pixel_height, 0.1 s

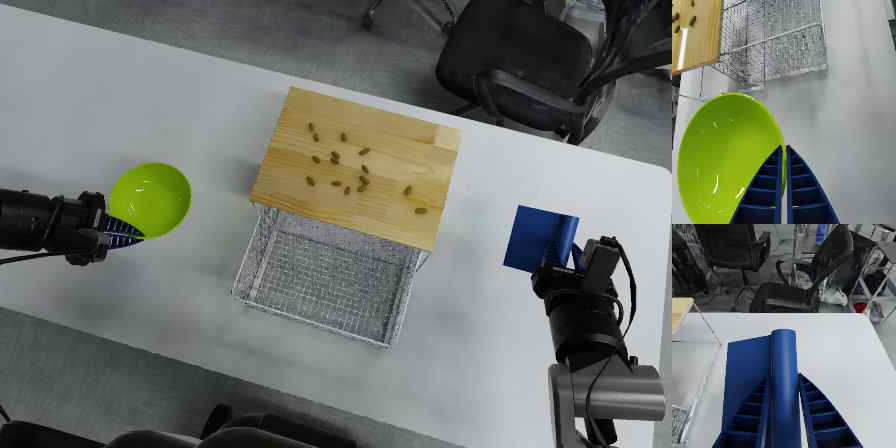R 389 810 211, 21 55 81, 97 -1 -24, 27. L -356 835 241, 63 77 9, -28 34 -90, 4. Camera 1054, 0 95 30, 100 0 0

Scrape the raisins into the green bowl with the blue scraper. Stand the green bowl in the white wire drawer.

R563235286503481482473 L161252226500511500496
